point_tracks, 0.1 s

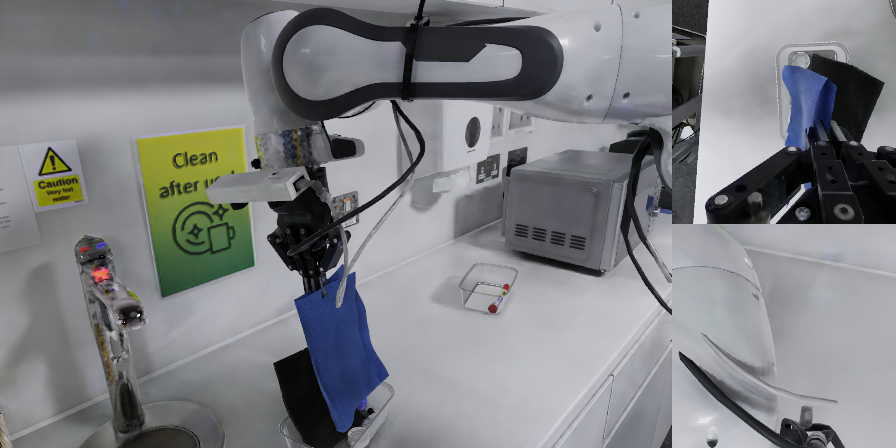R -26 91 608, 16 97 20, -79 0 61, 6. Camera 516, -4 -95 -30
0: (301.3, 203.9, 0.584)
1: (324.3, 293.0, 0.600)
2: (309.4, 291.3, 0.616)

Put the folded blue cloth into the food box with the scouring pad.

0: (298.6, 203.9, 0.586)
1: (319.9, 291.8, 0.607)
2: (308.4, 290.1, 0.620)
